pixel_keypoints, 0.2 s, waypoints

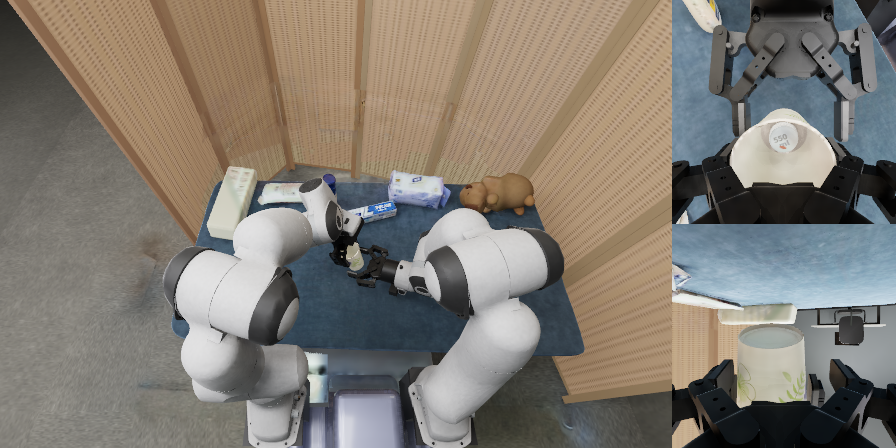R 61 125 1135, -88 -20 43, -41 77 -48, 85. L 50 102 1127, 36 63 69, -42 77 -48, 70. Camera 1174, -2 -54 -84

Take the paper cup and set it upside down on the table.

R548567519521536520509573520 L502513500509564498521528502
